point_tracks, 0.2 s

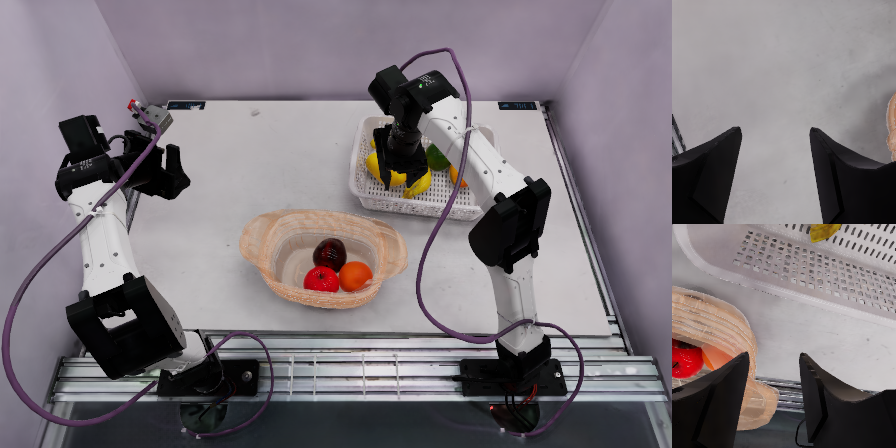R 127 -89 920, -4 33 94, 99 -11 8, 41. L -325 -98 882, 35 -32 88, 91 34 -24, 59. Camera 933, -2 -52 -85
0: (408.3, 153.6, 0.806)
1: (382.7, 182.6, 0.917)
2: (411.6, 179.7, 0.922)
10: (126.7, 190.1, 0.776)
11: (189.2, 181.1, 0.872)
12: (156.7, 168.6, 0.891)

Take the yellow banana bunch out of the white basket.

0: (422.9, 144.0, 0.833)
1: (393.3, 171.7, 0.943)
2: (421.2, 173.5, 0.947)
10: (126.7, 190.2, 0.776)
11: (189.3, 181.2, 0.872)
12: (156.6, 168.5, 0.891)
